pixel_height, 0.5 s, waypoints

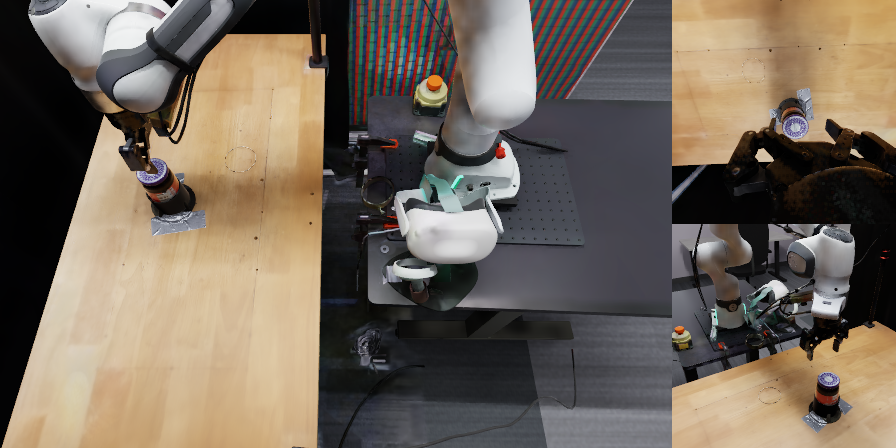R -360 706 516, 4 100 -1, -5 0 -100, 88. Camera 904, -1 89 45, 100 1 0

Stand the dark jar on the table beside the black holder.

R141157186501502505500
